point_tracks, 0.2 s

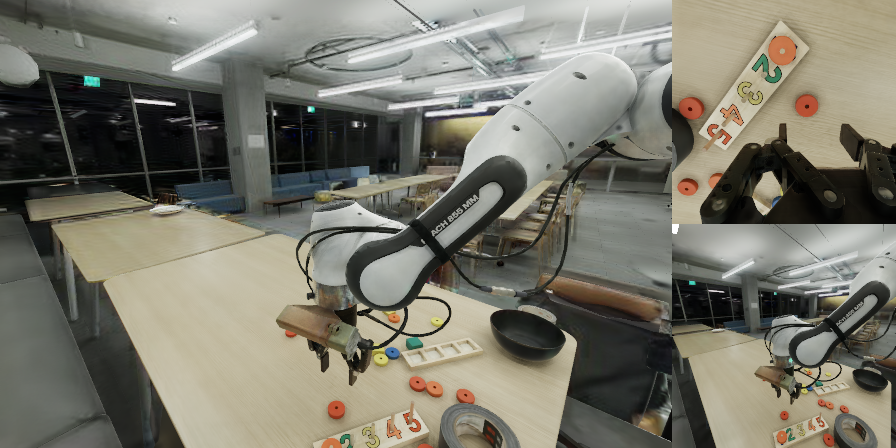R 5 299 563, 2 96 26, -85 -12 51, 58. Camera 539, -1 -96 -27
0: (337.5, 320.6, 0.531)
1: (355.9, 380.7, 0.543)
2: (322.6, 365.5, 0.583)

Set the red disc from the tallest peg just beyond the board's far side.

0: (335.6, 319.6, 0.531)
1: (353.8, 379.9, 0.543)
2: (320.6, 364.6, 0.583)
